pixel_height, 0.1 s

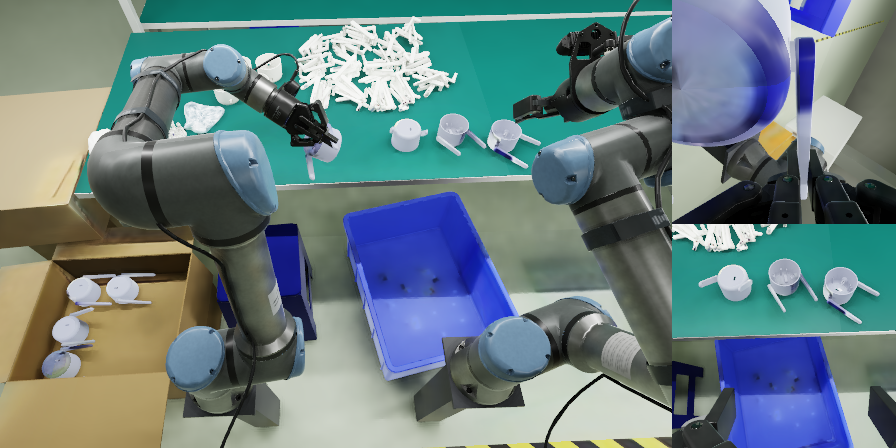R 390 567 581, -1 85 52, 100 0 2, 88. L -15 734 678, 84 43 -34, 53 -79 30, 7. Camera 1005, -1 86 52, 100 1 0

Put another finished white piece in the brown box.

R541118439500500500501 L319147307492491511493
